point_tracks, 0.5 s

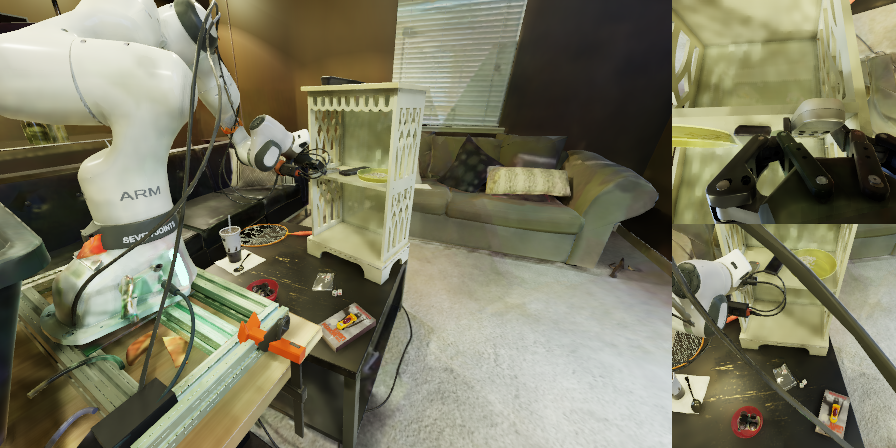R -67 -226 1145, 57 32 76, -70 -28 65, 46. Camera 674, 0 -91 -41
0: (301.6, 156.7, 1.055)
1: (325.5, 172.3, 1.124)
2: (315.2, 170.0, 1.167)

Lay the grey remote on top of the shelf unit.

0: (299.7, 151.4, 1.027)
1: (320.3, 167.9, 1.111)
2: (316.0, 167.1, 1.127)
